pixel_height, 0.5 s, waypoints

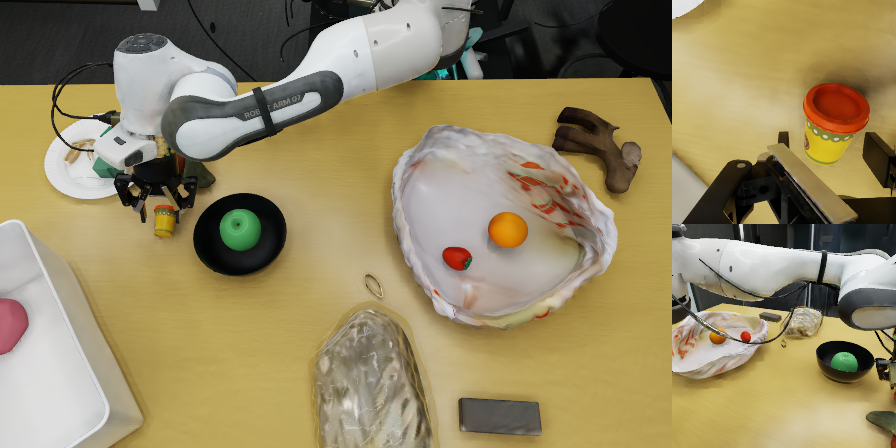R -334 776 423, -17 93 -32, 97 21 8, 55. Camera 818, 0 88 47, 100 0 0

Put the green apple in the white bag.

R188196116518488493529
